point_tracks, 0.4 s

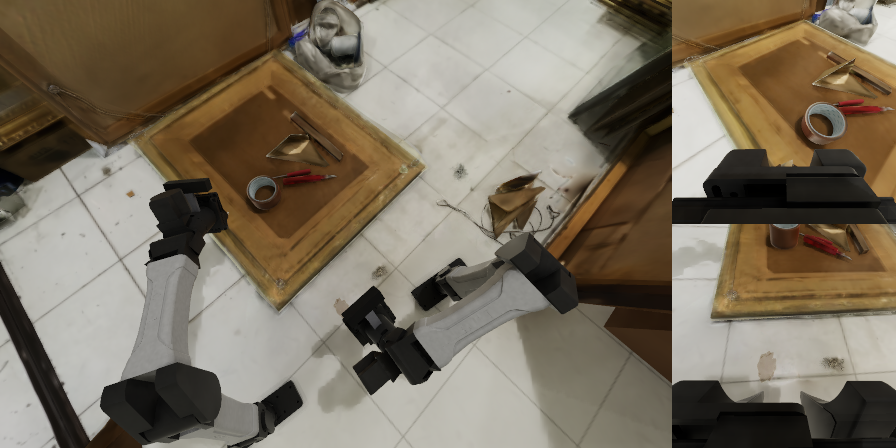R 77 245 652, -40 -22 89, 77 -61 20, 54. L -326 -21 698, -5 -47 88, 100 -8 2, 16. Camera 780, 1 -33 -94
0: (391.8, 344.9, 0.545)
1: (354.2, 324.9, 0.645)
2: (374.9, 306.0, 0.660)
10: (204.6, 238.5, 0.592)
11: (228.6, 216.2, 0.698)
12: (216.1, 217.2, 0.698)

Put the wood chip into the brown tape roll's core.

0: (391.8, 344.8, 0.545)
1: (354.3, 324.8, 0.645)
2: (374.8, 306.0, 0.659)
10: (235.2, 223.5, 0.594)
11: (252.8, 204.4, 0.701)
12: (242.2, 205.4, 0.700)
